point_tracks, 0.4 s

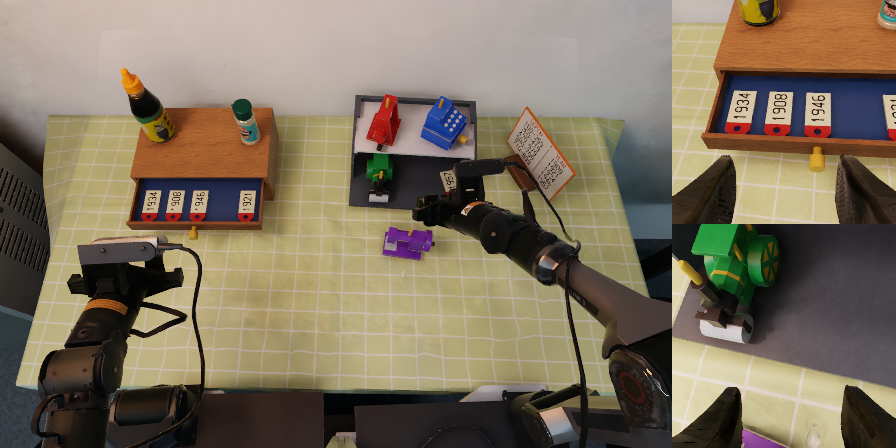R 179 -40 823, -28 -22 93, 96 -10 26, 42. L -287 38 659, -9 -54 84, 100 -5 8, 41. Camera 861, -1 -40 -91
0: (469.5, 215.8, 0.711)
1: (417.8, 203.9, 0.815)
2: (448.4, 201.0, 0.832)
10: (114.6, 306.0, 0.559)
11: (162.3, 248.5, 0.662)
12: (119.5, 250.8, 0.657)

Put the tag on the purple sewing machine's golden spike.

0: (494.3, 198.4, 0.726)
1: (447.0, 196.0, 0.839)
2: (477.9, 191.7, 0.848)
10: (114.5, 306.1, 0.559)
11: (162.6, 248.5, 0.661)
12: (119.1, 250.8, 0.657)
